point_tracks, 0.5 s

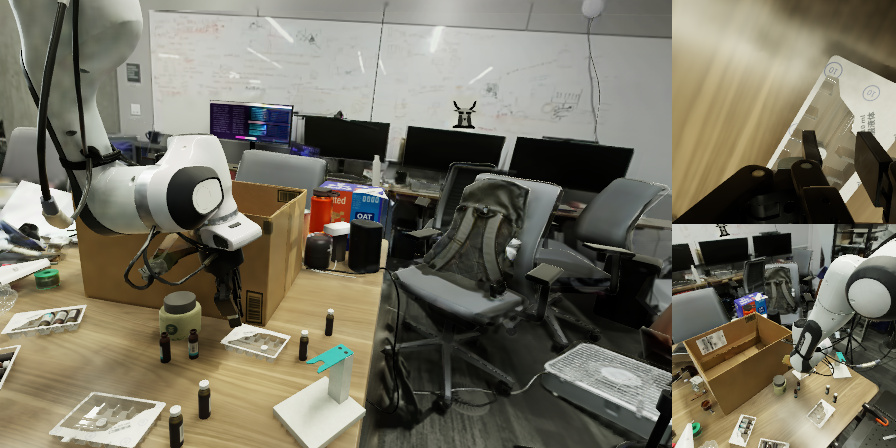R -195 180 649, 9 93 36, -16 -34 93, 22. Camera 449, 9 -96 -27
0: (223.4, 261.7, 0.607)
1: (234.8, 323.2, 0.630)
2: (237.2, 310.4, 0.669)

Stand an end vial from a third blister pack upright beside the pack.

0: (177.8, 255.6, 0.566)
1: (197.9, 318.1, 0.599)
2: (201.5, 303.6, 0.637)
